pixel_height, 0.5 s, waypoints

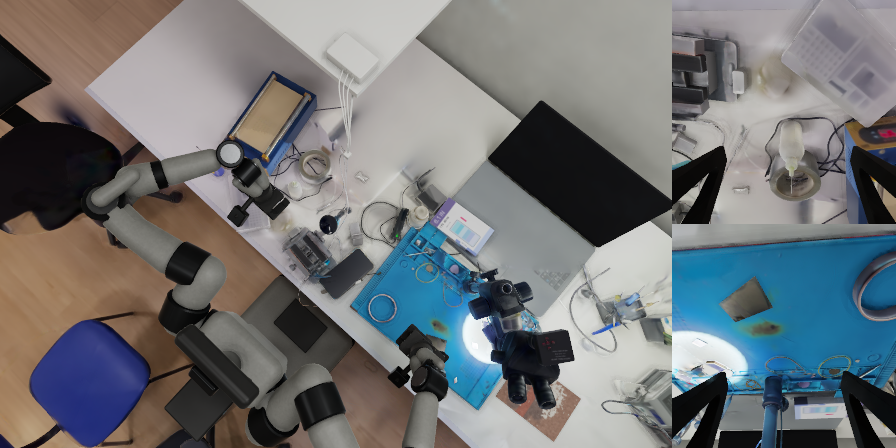R 234 1274 -54, 21 95 24, -74 0 67, 79. L -194 1232 333, 0 100 0, -75 0 66, 89. Camera 1433, 0 98 21, 100 0 0

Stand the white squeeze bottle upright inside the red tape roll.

R423343159500500500501 L275199173530488480493
